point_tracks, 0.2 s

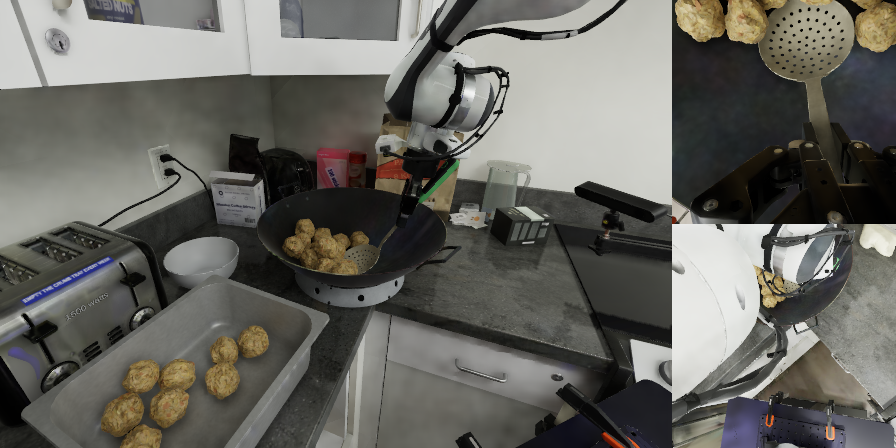R 151 -8 753, -23 89 39, 19 -35 92, 17. Camera 492, 1 -89 -46
0: (418.5, 170.9, 0.706)
1: (401.6, 223.4, 0.736)
2: (401.7, 218.0, 0.770)

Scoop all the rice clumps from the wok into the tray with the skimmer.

0: (411.2, 168.0, 0.710)
1: (393.3, 219.3, 0.742)
2: (393.1, 216.7, 0.761)
